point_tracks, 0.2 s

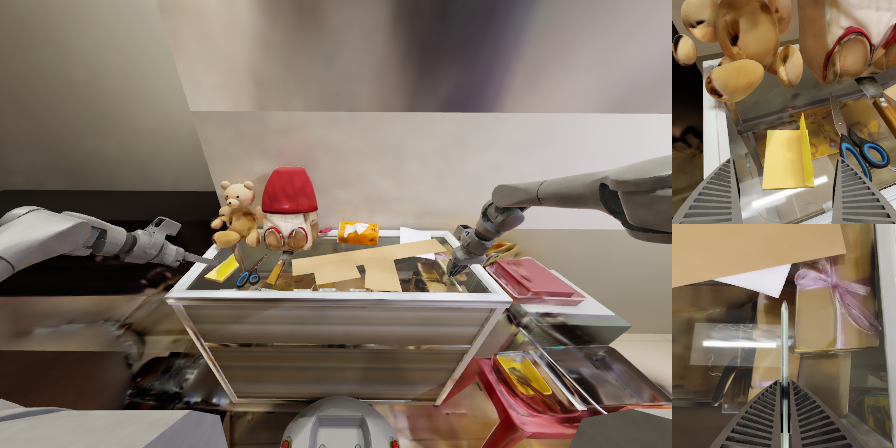R 475 206 799, -2 71 70, 100 0 3, 7. L -502 134 731, 20 34 92, 95 17 -27, 106. Base. Camera 596, 1 -87 -50
0: (465.3, 256.7, 0.715)
1: (447.9, 273.9, 0.799)
2: (454.2, 273.9, 0.800)
10: (172.1, 252.9, 0.621)
11: (216.2, 263.1, 0.714)
12: (190.6, 256.0, 0.747)
base: (0.000, 0.000, 0.000)

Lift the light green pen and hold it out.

0: (465.4, 256.3, 0.714)
1: (448.8, 273.6, 0.798)
2: (453.6, 273.6, 0.798)
10: (169.4, 252.6, 0.611)
11: (214.5, 263.5, 0.704)
12: (188.2, 256.1, 0.738)
